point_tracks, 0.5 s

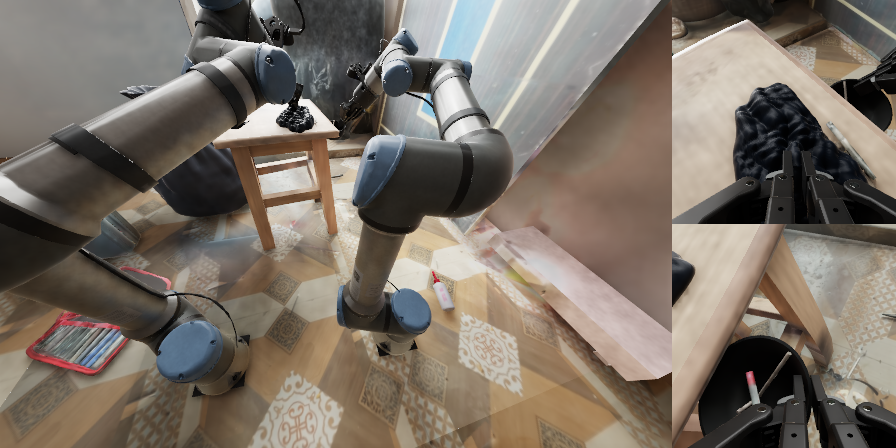R 23 -403 757, -58 33 74, 68 -31 67, 8. L -139 -391 611, 21 1 98, 94 28 -20, 9. Camera 747, 5 -69 -72
0: (362.0, 99.1, 0.667)
1: (339.4, 123.7, 0.747)
2: (343.9, 124.0, 0.766)
10: (273.8, 74.7, 0.494)
11: (297.3, 104.6, 0.608)
12: (289.4, 103.2, 0.614)

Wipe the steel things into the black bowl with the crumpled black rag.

0: (366.7, 101.4, 0.644)
1: (343.5, 126.5, 0.727)
2: (346.8, 126.6, 0.740)
10: (285.7, 74.9, 0.503)
11: (305.2, 104.0, 0.619)
12: (299.7, 103.0, 0.623)
